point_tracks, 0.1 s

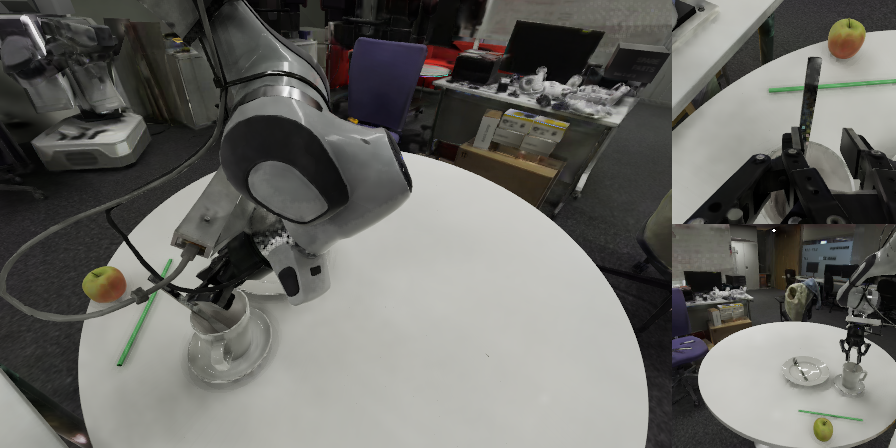R -202 93 427, -78 46 43, 3 -65 76, 36. Camera 511, 3 -78 -63
0: (253.3, 252.9, 0.375)
1: (193.2, 302.4, 0.405)
2: (207.9, 271.9, 0.448)

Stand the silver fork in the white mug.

0: (245.5, 214.1, 0.366)
1: (202.2, 279.0, 0.405)
2: (212.0, 249.6, 0.446)
